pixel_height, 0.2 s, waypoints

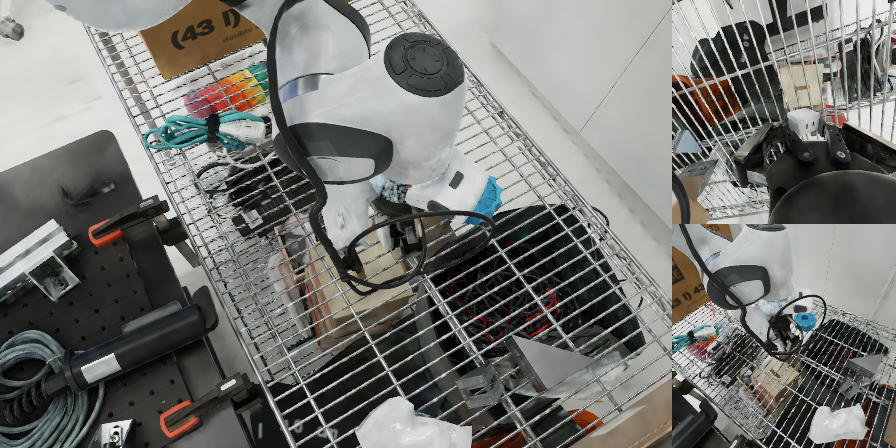R 80 689 301, 0 100 -1, -24 1 97, 50. Camera 703, 0 91 42, 100 0 0

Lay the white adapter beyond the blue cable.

R391219064501499501460
